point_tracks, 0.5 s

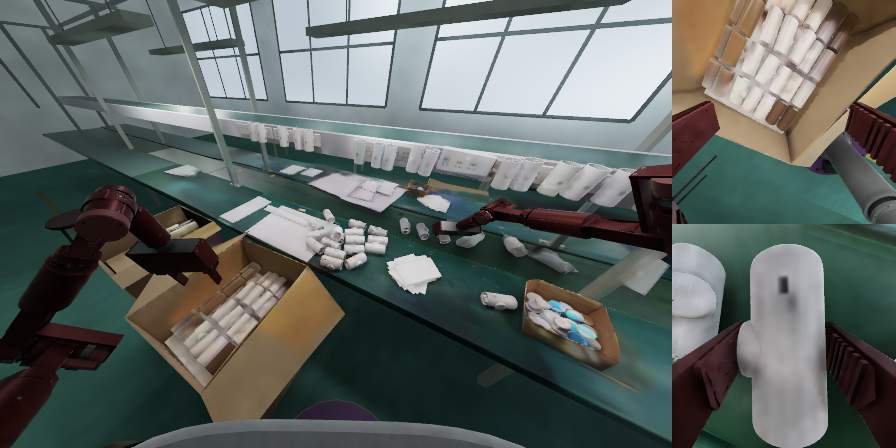R 533 49 937, 9 24 97, 99 6 -11, 48. L -399 165 554, 3 71 70, 100 -3 -1, 92. Base. Camera 648, 0 -79 -61
0: (455.6, 228.6, 0.821)
1: (435.8, 233.3, 0.940)
2: (450.2, 234.2, 0.933)
10: (175.3, 255.6, 0.470)
11: (219.7, 279.2, 0.554)
12: (181.9, 280.4, 0.555)
base: (0.000, 0.000, 0.000)

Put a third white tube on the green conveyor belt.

0: (453.7, 227.5, 0.835)
1: (436.1, 233.1, 0.953)
2: (446.8, 233.9, 0.947)
10: (175.3, 255.6, 0.470)
11: (219.8, 279.2, 0.554)
12: (182.0, 280.4, 0.555)
